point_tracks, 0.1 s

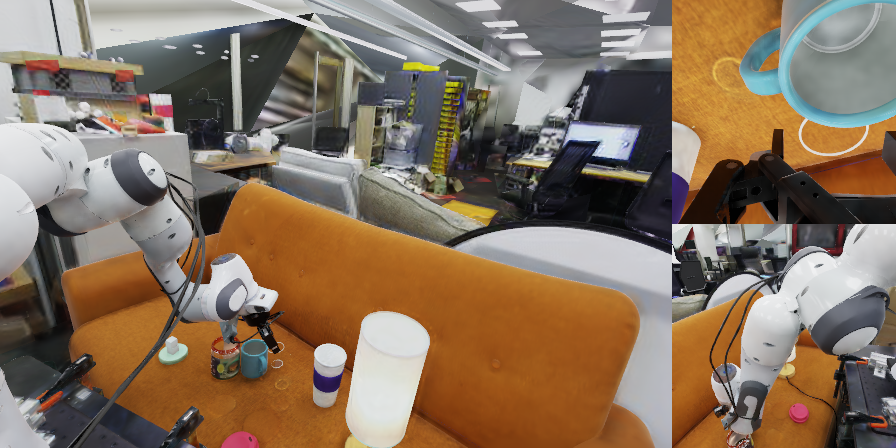R -201 381 1051, 29 85 45, -44 -30 84, 72. Camera 820, 7 -94 -34
0: (258.0, 316.7, 0.997)
1: (277.2, 352.9, 1.013)
2: (269.0, 335.4, 1.090)

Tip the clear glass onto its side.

0: (259.6, 319.6, 1.007)
1: (279.8, 354.8, 1.022)
2: (271.3, 337.6, 1.100)
